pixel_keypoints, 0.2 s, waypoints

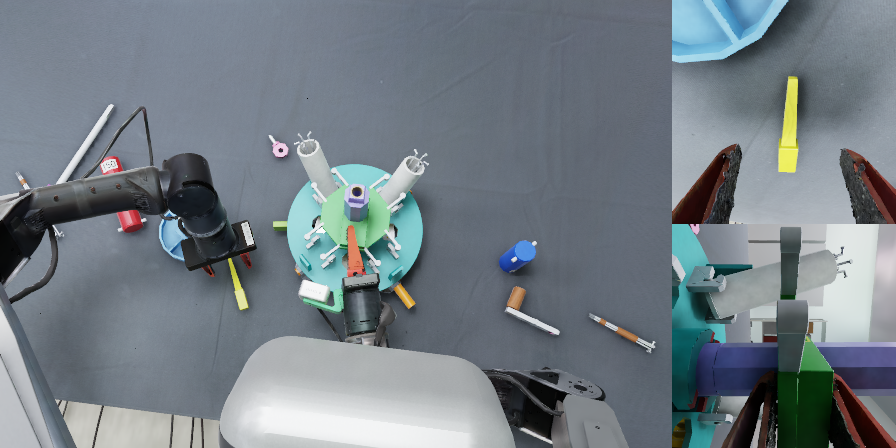R 28 23 915, -14 -95 26, 0 -27 -96, 22. L -172 73 995, 9 52 85, 95 -31 9, 52. Camera 1027, 0 -26 -96

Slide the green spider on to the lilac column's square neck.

R533636502520521495521514510 L376511500417556500373578500
